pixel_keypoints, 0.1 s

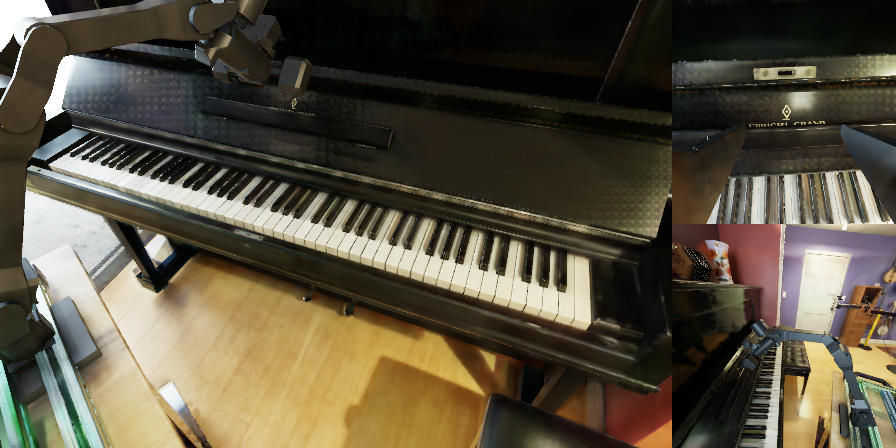R -110 -267 761, 34 7 94, 89 29 -35, 86. Camera 550, -6 -71 -71

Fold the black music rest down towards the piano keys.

R422265544428298538475310541
